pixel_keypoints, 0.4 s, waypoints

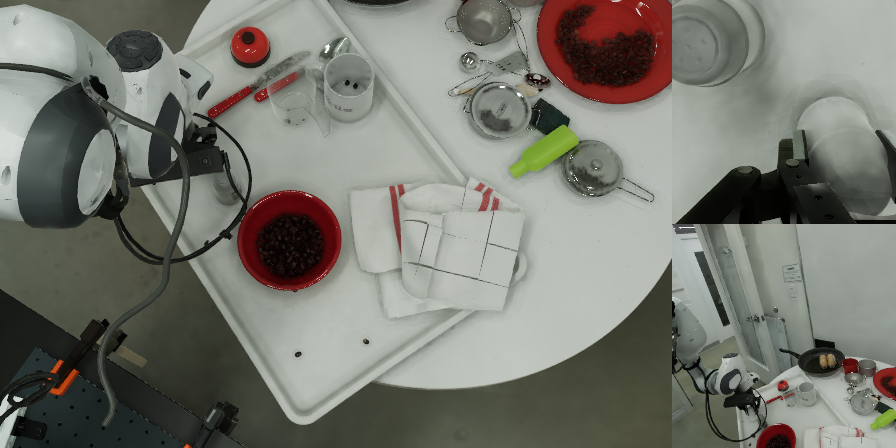R -250 -106 1276, -1 31 95, -98 17 -6, 37. Camera 1232, 0 -29 -96

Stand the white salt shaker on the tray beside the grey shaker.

R335355503355397503343401505
